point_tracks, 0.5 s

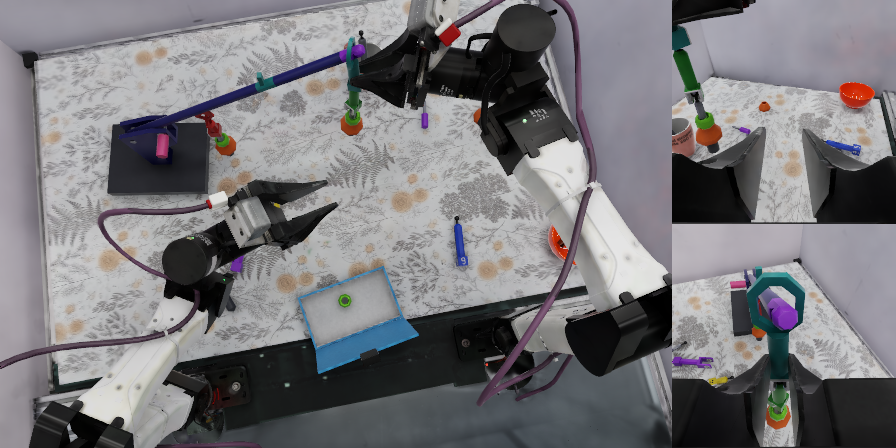R 32 -202 582, -98 -18 10, 19 -97 12, 14. L -17 -41 629, 88 -46 -14, 44 88 -16, 31. Camera 883, 0 -18 -98
0: (449.9, 86.1, 0.571)
1: (357.4, 84.7, 0.580)
2: (362.2, 60.8, 0.584)
10: (253.3, 233.5, 0.645)
11: (331.7, 211.3, 0.625)
12: (316.3, 180.1, 0.633)

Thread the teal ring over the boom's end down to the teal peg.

0: (433.0, 94.9, 0.601)
1: (346.4, 89.9, 0.615)
2: (349.1, 77.0, 0.618)
10: (253.2, 233.5, 0.645)
11: (331.7, 211.2, 0.625)
12: (316.3, 180.1, 0.633)
